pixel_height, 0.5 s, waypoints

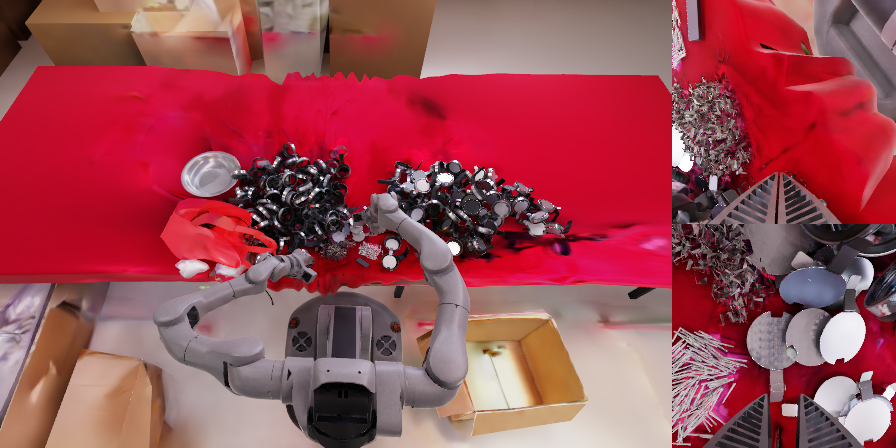R 143 1382 833, -4 97 26, -13 -26 96, 22. L -106 1398 694, 32 82 47, -53 57 -63, 0. Camera 1425, 0 85 53, 100 0 0

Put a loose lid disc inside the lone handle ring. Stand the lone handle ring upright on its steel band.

R370233019498500499502 L304267065516501527516
